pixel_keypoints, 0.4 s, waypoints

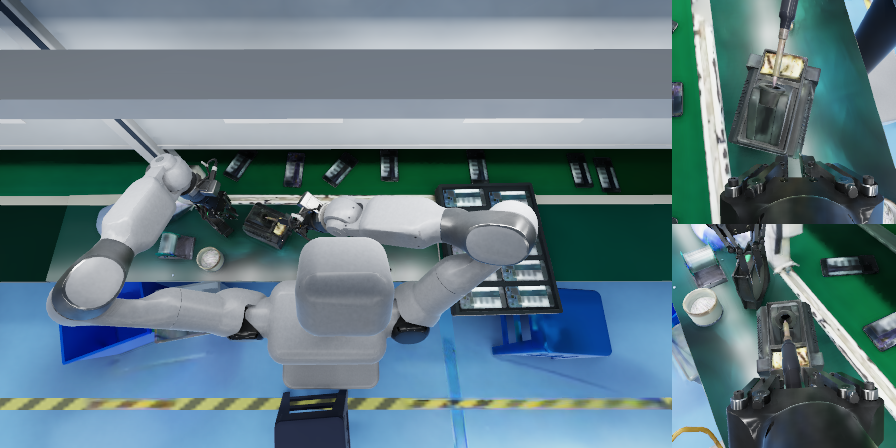R -143 -1 1026, -55 7 83, 43 -83 35, 20. L -342 -24 1083, 30 36 88, -18 93 -32, 12. Camera 1188, 0 -32 -95

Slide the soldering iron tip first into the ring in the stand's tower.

R467492520448501521451493514 L379467500399494502402485499
